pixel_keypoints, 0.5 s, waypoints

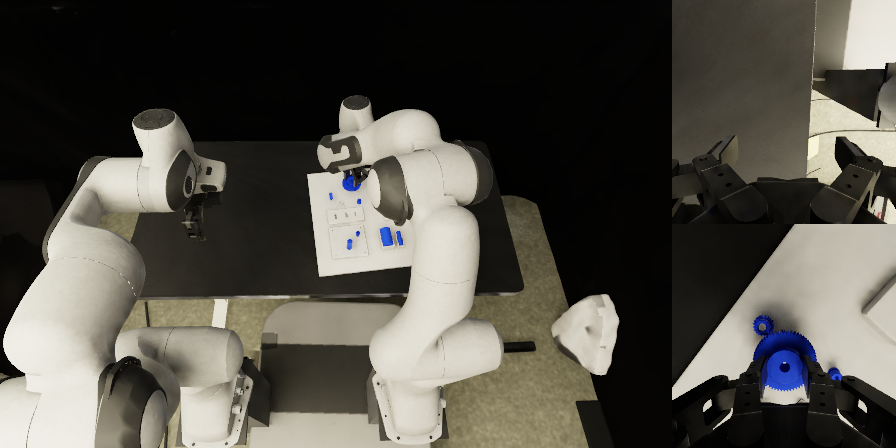R 52 -149 1335, 0 51 86, 73 59 -35, 31. L -317 -6 977, -1 54 84, 3 84 -54, 85. Camera 1140, 1 -50 -86

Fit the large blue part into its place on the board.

R517398502513431498518436506
